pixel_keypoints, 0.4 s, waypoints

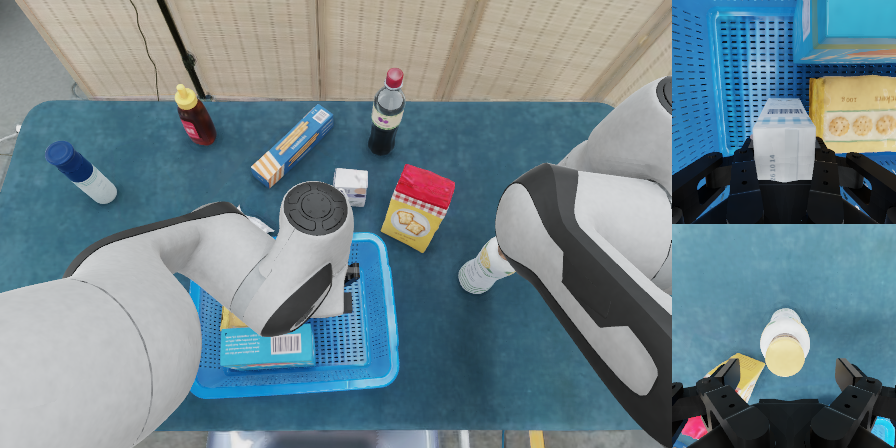R 283 23 647, -2 36 93, -4 93 -36, 85. L -31 108 763, -3 38 92, -100 4 -5, 36. Camera 855, 1 -36 -93

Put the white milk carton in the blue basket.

R729477501684477500692575500 L482570520478596520488596517
